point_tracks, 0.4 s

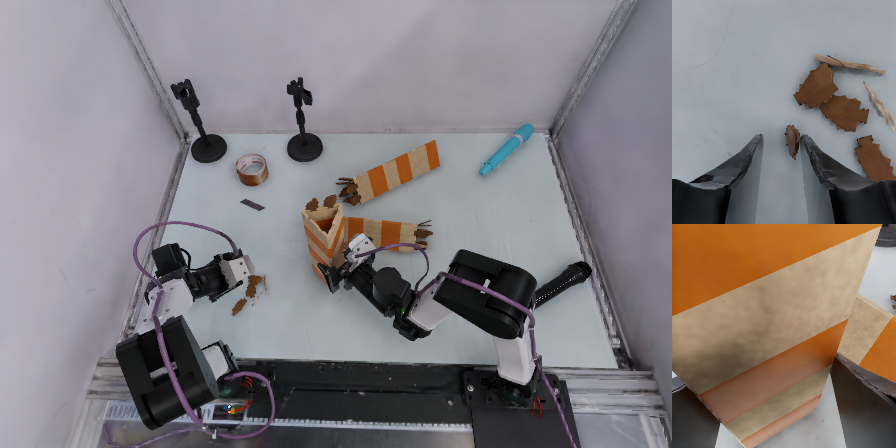R -6 74 975, -66 -61 44, 75 -58 33, 73. L -249 125 1015, 55 -15 82, 44 89 -13, 26. Camera 963, -4 -53 -85
0: (369.4, 290.3, 0.922)
1: (318.4, 267.8, 0.960)
2: (348.2, 243.8, 0.990)
10: (192.7, 289.0, 0.916)
11: (237.6, 283.9, 1.012)
12: (229.9, 266.8, 1.018)

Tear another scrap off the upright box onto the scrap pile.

0: (370.1, 292.2, 0.927)
1: (320.7, 270.2, 0.971)
2: (348.2, 247.6, 0.998)
10: (188.2, 278.9, 0.868)
11: (239.9, 284.7, 0.954)
12: (227.6, 256.4, 0.974)
